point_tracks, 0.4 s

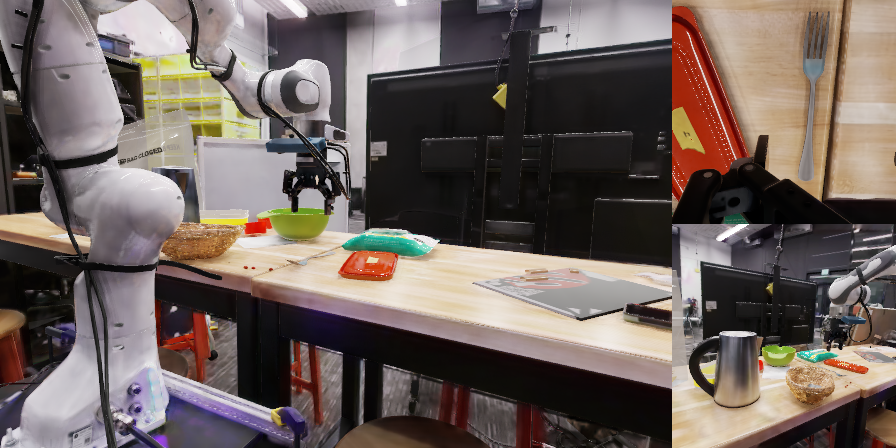R -61 -24 982, -2 99 15, -88 -9 48, 89. Camera 238, 1 -99 -15
0: (311.3, 163.9, 0.965)
1: (330.4, 215.9, 0.956)
2: (292.3, 212.5, 1.008)

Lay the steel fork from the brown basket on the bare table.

0: (312.3, 164.9, 0.965)
1: (331.5, 216.9, 0.956)
2: (293.3, 213.5, 1.008)
